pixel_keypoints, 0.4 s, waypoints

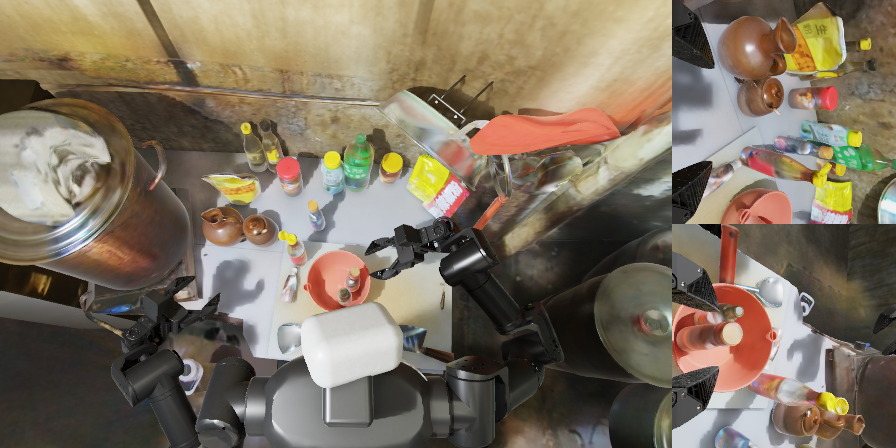R 96 116 1160, -73 36 58, -16 -92 36, 56. L -365 173 1155, 47 -48 75, 85 48 -23, 88. Camera 1380, -1 -34 -94

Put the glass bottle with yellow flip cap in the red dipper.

R595537479561572491560526494 L378585513423574502403539503
